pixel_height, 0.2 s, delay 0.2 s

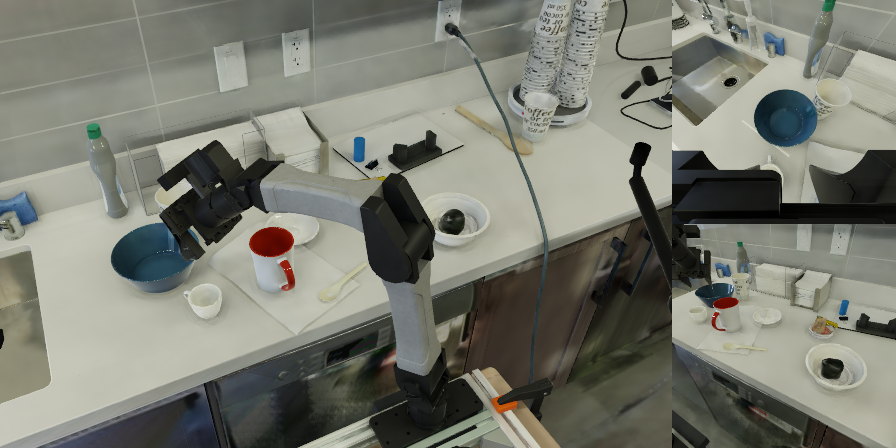R -256 775 842, -64 68 36, 49 1 87, 74. Camera 921, 0 65 76, 100 1 0

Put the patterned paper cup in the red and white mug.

R201223145496507500484
